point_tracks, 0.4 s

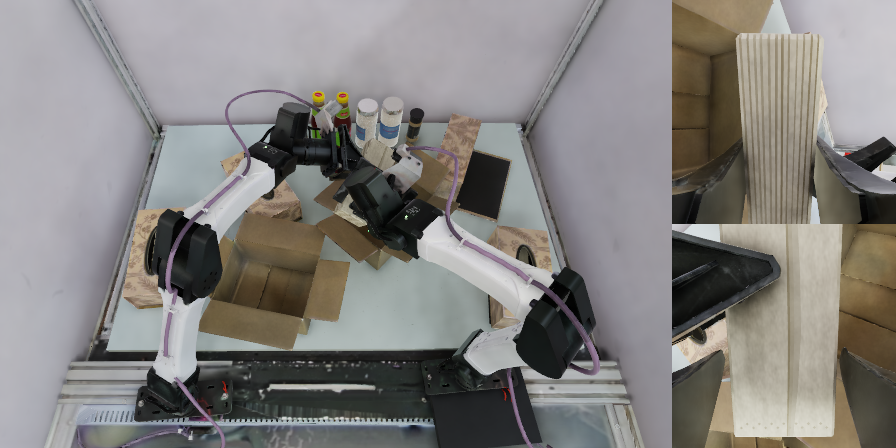R 57 -59 874, -3 -46 89, 84 47 27, 84. L 63 -119 901, 92 -2 39, 39 -13 -91, 42. Camera 951, -1 -50 -86
0: (368.2, 221.8, 0.767)
1: (342.2, 184.5, 0.860)
2: (382.0, 208.1, 0.888)
10: (313.3, 168.3, 0.853)
11: (370.7, 166.5, 0.872)
12: (358.0, 173.6, 0.929)

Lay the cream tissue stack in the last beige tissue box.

0: (365.5, 222.5, 0.778)
1: (339.9, 185.8, 0.871)
2: (379.5, 209.1, 0.899)
10: (313.3, 168.3, 0.853)
11: (369.6, 167.1, 0.877)
12: (359.0, 173.0, 0.925)
